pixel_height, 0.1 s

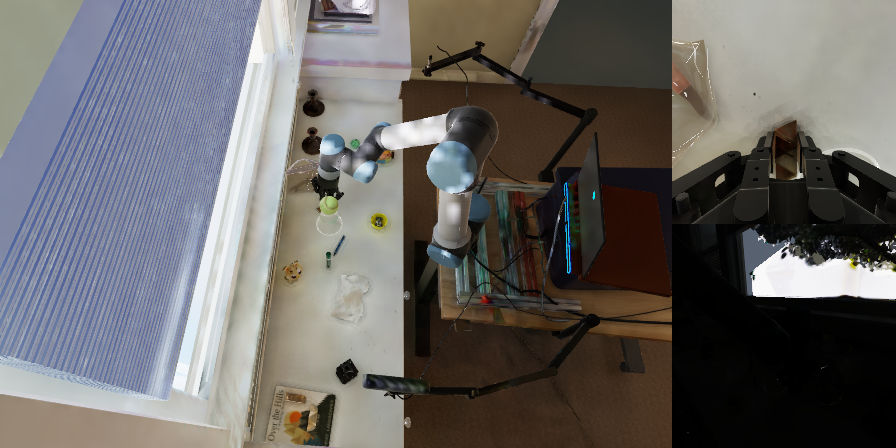R -37 1378 808, -9 99 -14, 82 0 -57, 19. Camera 1404, 0 89 46, 100 0 0

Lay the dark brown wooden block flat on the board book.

R326198038501500501481
